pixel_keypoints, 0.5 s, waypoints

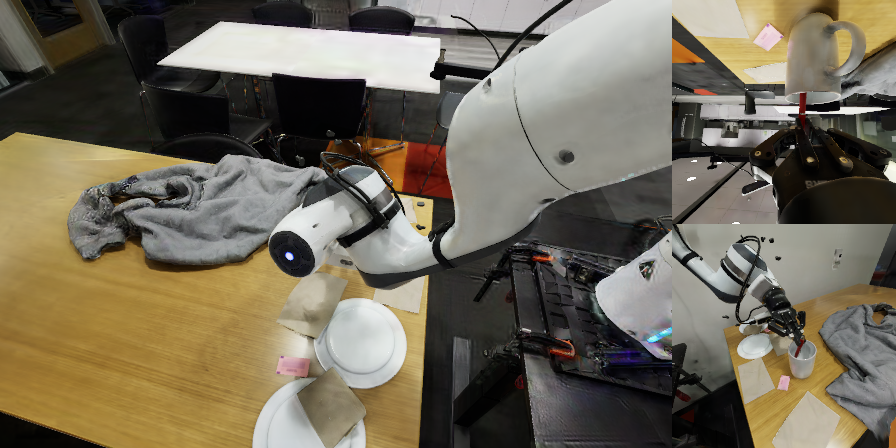R 31 -71 731, 27 -32 91, -96 -19 21, 12. Camera 650, 0 -69 -73

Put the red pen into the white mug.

R497495544514472541506470536
